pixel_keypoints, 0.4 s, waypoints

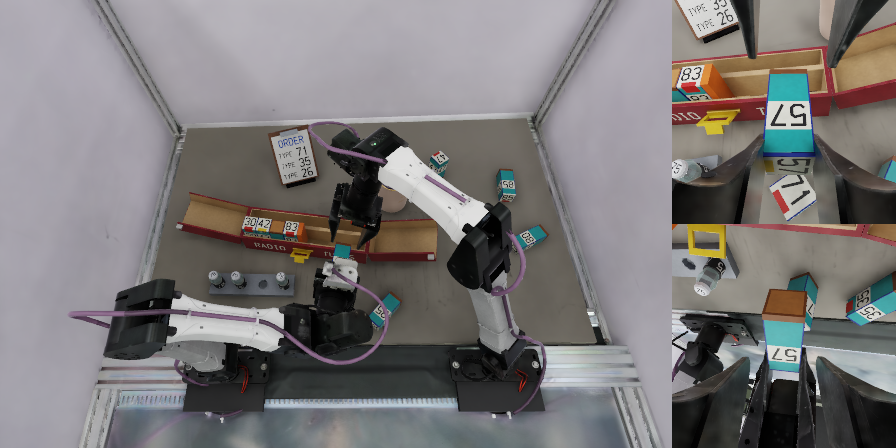R 24 32 868, -22 59 78, 96 27 7, 55. L 5 107 866, 16 -74 66, 98 18 -3, 35. Camera 965, -5 -49 -87

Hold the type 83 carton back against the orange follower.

R513469528479514515512510544 L455592491468537518449544521
